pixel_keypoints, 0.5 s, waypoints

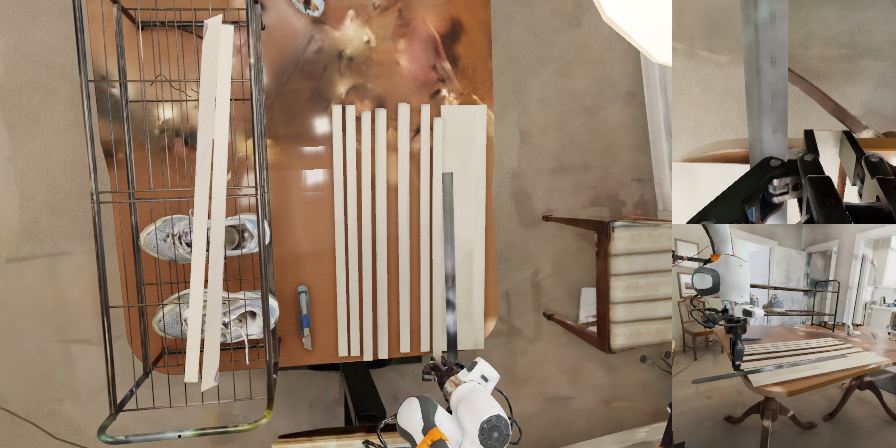R 274 367 1174, -8 -9 99, -100 3 -8, 24. Camera 1122, 9 9 -99

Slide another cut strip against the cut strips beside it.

R611726483598696484592696485
